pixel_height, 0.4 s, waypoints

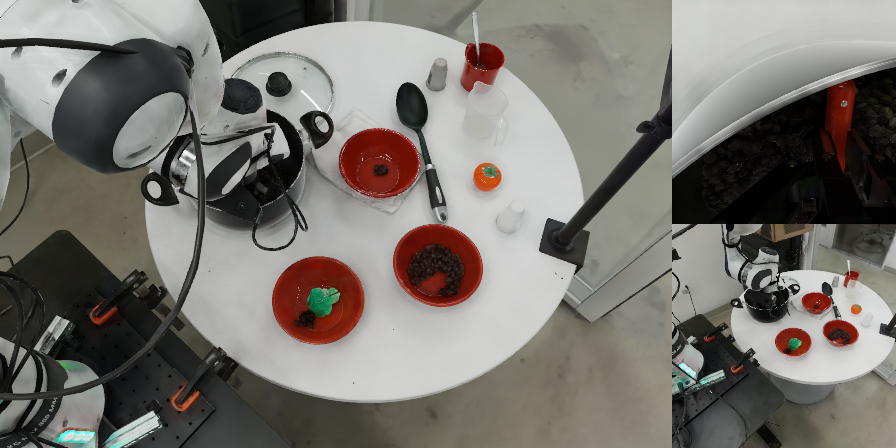R -204 922 535, -19 98 7, -92 -20 34, 15. Camera 950, 0 89 46, 100 0 0

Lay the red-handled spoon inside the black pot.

R236197027500500500491
